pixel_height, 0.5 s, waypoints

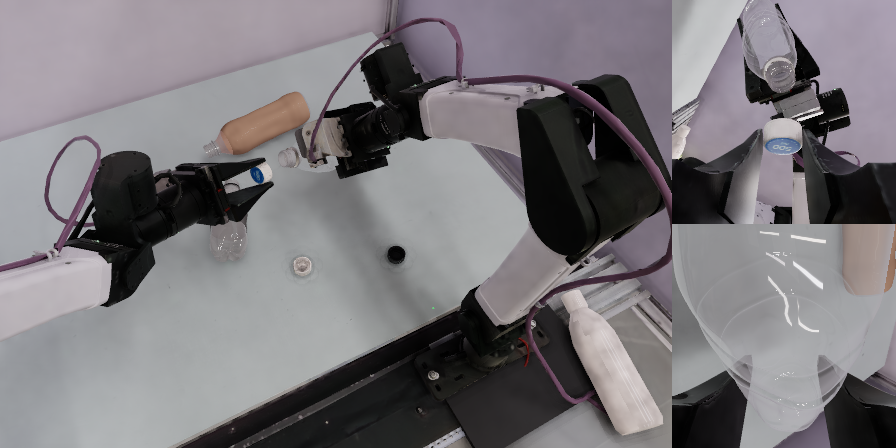R 24 601 571, -56 75 35, -30 -58 75, 52. L -113 518 437, 61 28 74, -25 -82 51, 29. Camera 700, 0 83 56, 100 0 0

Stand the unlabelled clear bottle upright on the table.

R342129126522484503459 L256175182500500500471
